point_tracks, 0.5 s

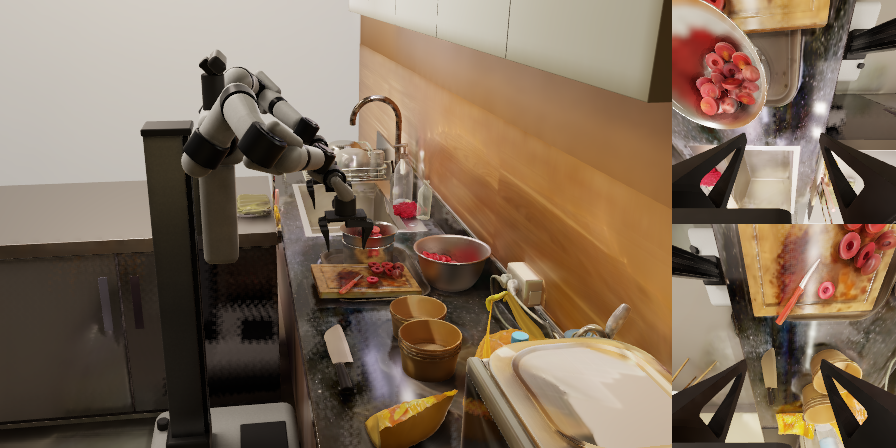R 26 57 1779, 2 94 34, 99 -6 13, 89. L -21 -61 2110, 2 94 35, -99 6 -11, 89. Camera 846, 0 -94 -34
0: (345.3, 202.4, 1.738)
1: (325.2, 247.3, 1.772)
2: (366.3, 244.5, 1.786)
10: (328.3, 167.1, 2.068)
11: (311.8, 205.5, 2.104)
12: (346.6, 203.4, 2.116)

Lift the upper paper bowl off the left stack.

0: (360.1, 215.1, 1.679)
1: (356.0, 260.6, 1.718)
2: (369.9, 257.2, 1.731)
10: (330.9, 175.9, 2.022)
11: (327.0, 216.5, 2.038)
12: (342.9, 214.4, 2.047)
